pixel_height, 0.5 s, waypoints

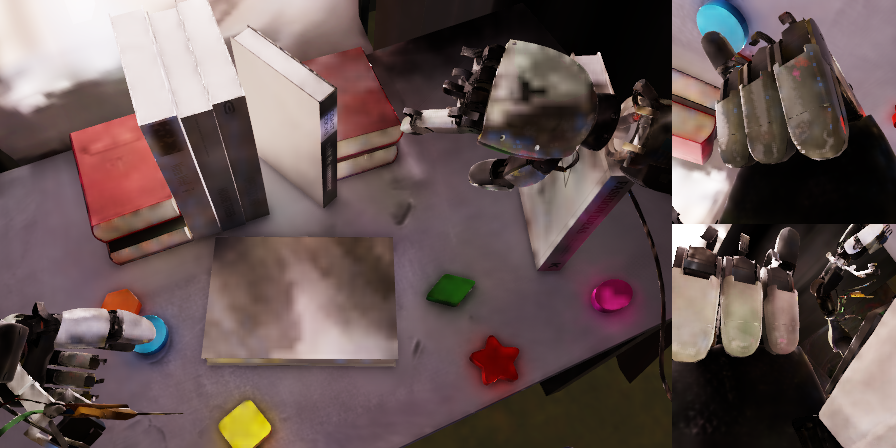R 115 476 346, -61 78 -12, 78 58 -22, 75, tips 36 122 73, 40 22 81, 25 77 8, 41 75 -4, 54 73 -18. L -234 643 192, 66 42 62, -56 83 2, 52, tips 35 -110 79, 35 -32 82, 24 -73 13, 39 -71 1, 54 -71 -12. Camera 738, 0 88 47, 100 0 0

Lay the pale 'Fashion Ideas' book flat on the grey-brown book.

R580102296535496479497t500500500i500500500 L088379108501494502506t500500500
